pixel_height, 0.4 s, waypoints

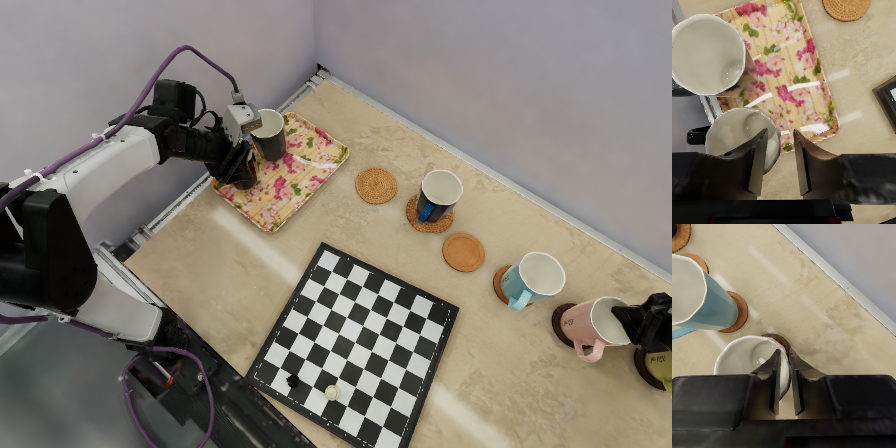R 508 656 133, -9 60 79, 99 0 12, 12. L -199 653 433, 60 72 34, 52 -4 -85, 34. Camera 762, -1 91 42, 100 1 0

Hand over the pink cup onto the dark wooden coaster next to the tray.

R623311103499500500523 L246166105503500500500
